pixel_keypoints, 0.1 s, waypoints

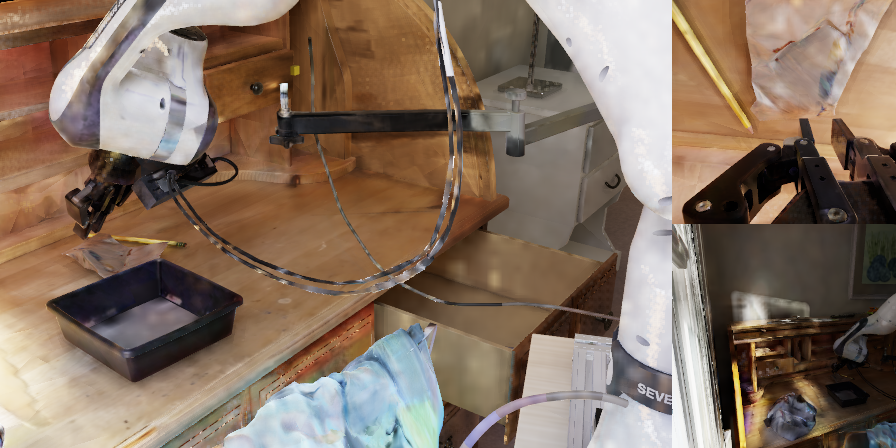R -347 2 1171, -47 68 56, -44 37 -82, 22. Camera 715, 0 -91 -40

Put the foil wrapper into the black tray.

R285417507285485530229526487
